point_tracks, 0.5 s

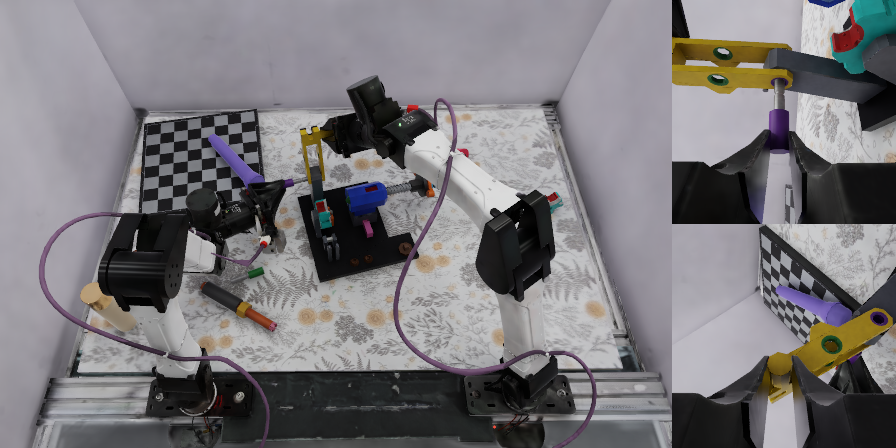R -14 -186 958, -36 -23 91, 18 93 31, 17. L -119 -76 1018, 86 -40 30, 10 72 68, 17. Camera 963, -2 -51 -86
0: (352.1, 136.3, 0.850)
1: (327.5, 123.7, 0.952)
2: (330.9, 141.7, 0.964)
10: (229.3, 210.6, 0.981)
11: (282.5, 195.4, 1.030)
12: (279.5, 182.3, 1.005)

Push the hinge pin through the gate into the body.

0: (352.1, 136.5, 0.850)
1: (328.2, 127.8, 0.955)
2: (330.1, 138.2, 0.961)
10: (237.8, 208.4, 0.984)
11: (290.7, 191.6, 1.024)
12: (289.2, 184.5, 1.011)
